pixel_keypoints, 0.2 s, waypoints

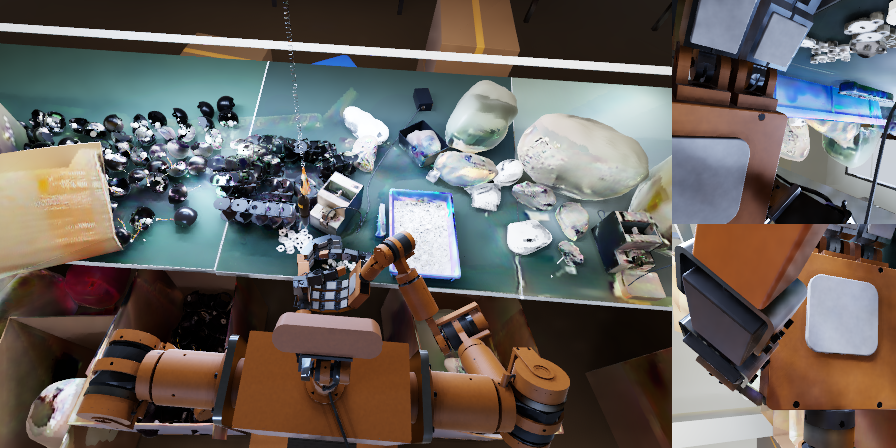R -52 151 1265, -91 -37 -15, 39 -91 -10, 114, tips -130 -32 146, -226 -161 107, -204 -194 104, -175 -220 94. L 16 144 1262, 99 -2 -14, 14 -14 98, 111, tips -133 43 140, -205 168 110, -179 197 109, -149 221 100. Camera 1269, 2 -52 -86

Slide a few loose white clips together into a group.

R517585500t500499500i500500500m500500500r500500500 L470564500507557496502571504t499501500i500500500m500500499r500500500
